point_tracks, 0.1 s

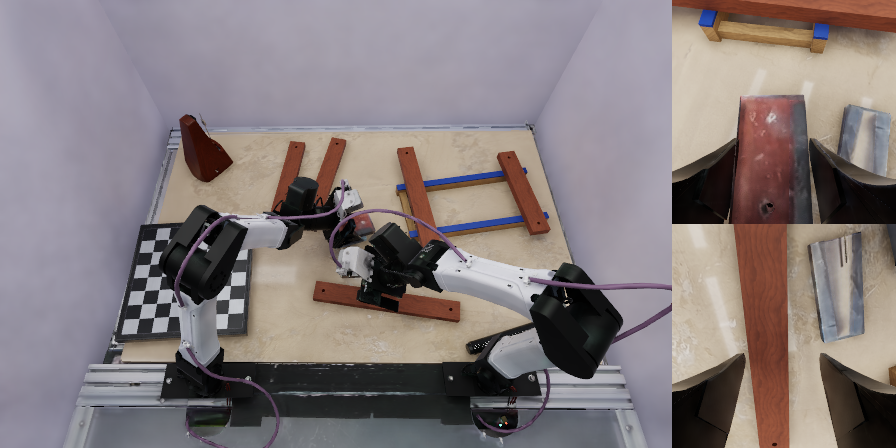R 104 146 951, -42 30 86, 17 -90 40, 72. L 44 2 1046, 86 -3 51, 30 84 -46, 63. Camera 963, -3 -51 -86
0: (410.8, 277.4, 0.848)
1: (378.2, 306.5, 0.932)
2: (383.3, 268.2, 0.969)
10: (311.1, 226.3, 0.985)
11: (358.3, 238.7, 1.027)
12: (348.0, 211.6, 1.065)

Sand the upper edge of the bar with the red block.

0: (409.8, 280.1, 0.858)
1: (380.0, 310.9, 0.941)
2: (384.4, 273.2, 0.981)
10: (310.7, 228.4, 0.990)
11: (354.8, 234.2, 1.042)
12: (349.6, 220.7, 1.062)
